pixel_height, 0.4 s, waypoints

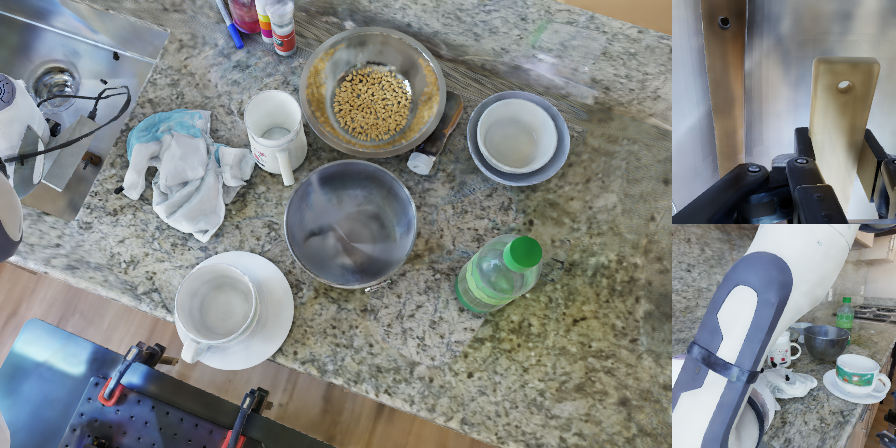R -566 1092 443, -22 97 7, -39 -2 -92, 27. Camera 1145, 0 96 28, 100 0 0

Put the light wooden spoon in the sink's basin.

R047168030501497498473
